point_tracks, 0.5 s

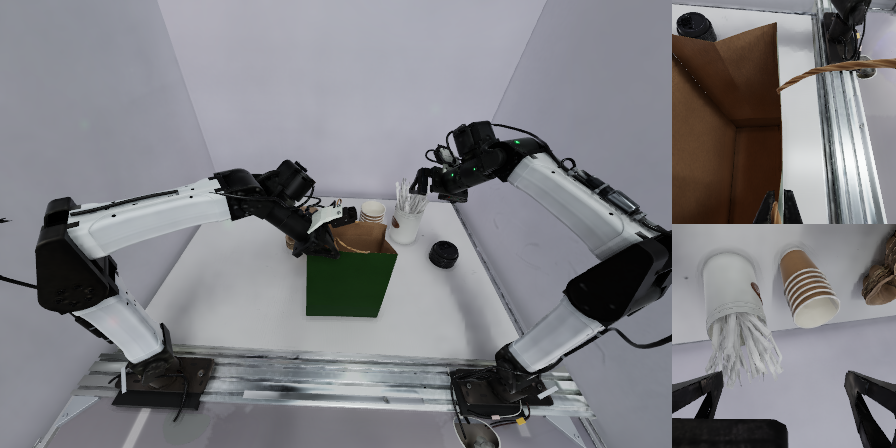R 255 -87 677, -29 17 94, -95 -14 -27, 93. L -3 66 551, 70 57 43, -2 61 -79, 5. Camera 696, 3 -74 -67
0: (460.8, 178.1, 0.564)
1: (444.1, 196.2, 0.692)
2: (409.8, 189.3, 0.661)
10: (293.9, 222.6, 0.500)
11: (334.8, 256.8, 0.541)
12: (335.0, 249.0, 0.561)

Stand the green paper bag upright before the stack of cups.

0: (460.9, 178.0, 0.563)
1: (444.1, 196.2, 0.692)
2: (409.8, 189.3, 0.661)
10: (295.2, 225.7, 0.511)
11: (336.9, 256.7, 0.553)
12: (337.1, 249.5, 0.570)
